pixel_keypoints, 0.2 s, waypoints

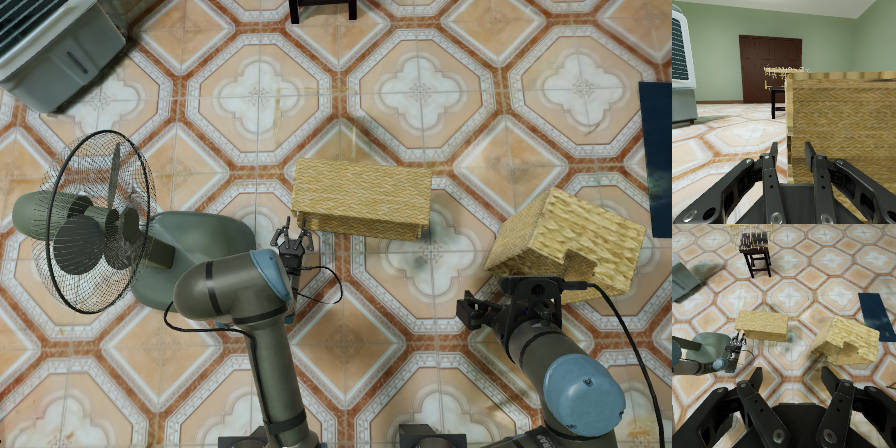R 272 123 813, 0 -24 97, 100 -2 0, 88. L -127 -10 1493, 13 -96 23, 99 12 -5, 44. Camera 1588, -2 -24 -97

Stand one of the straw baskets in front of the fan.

L457527518470475519455473518
